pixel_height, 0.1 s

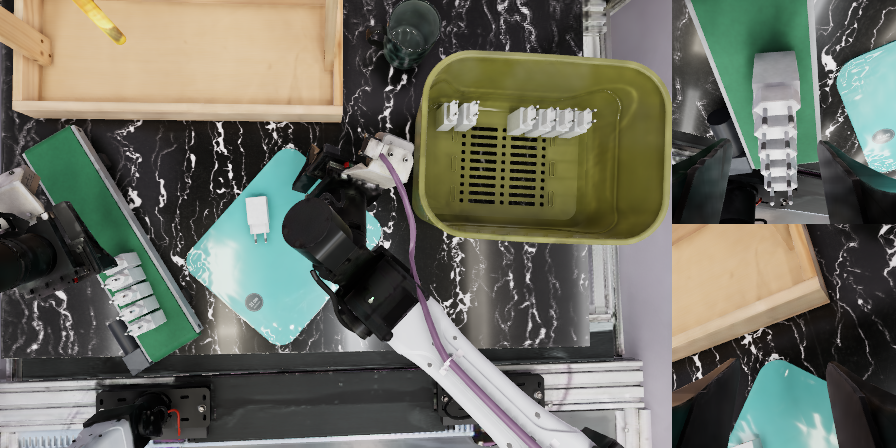R 17 570 106, 4 45 89, 90 37 -23, 56. L -339 585 -55, -1 99 12, 92 -4 40, 56. Camera 741, 4 100 1, 100 -4 0

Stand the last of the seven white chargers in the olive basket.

R314167154514495491500
